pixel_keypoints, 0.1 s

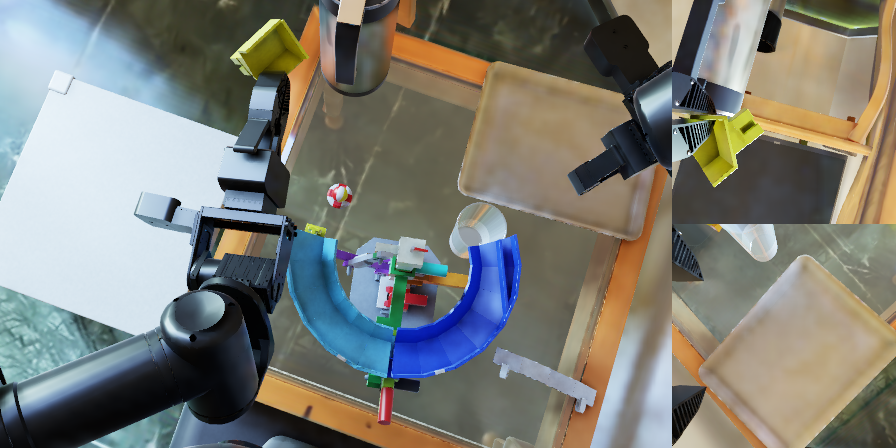R 338 -68 913, -1 19 98, 89 -45 10, 82. L -69 -162 838, 17 -95 26, -19 -29 -94, 3. Camera 1086, 0 -19 -98

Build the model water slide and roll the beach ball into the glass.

R811375500737445500802393500 L424454473442291457448300454
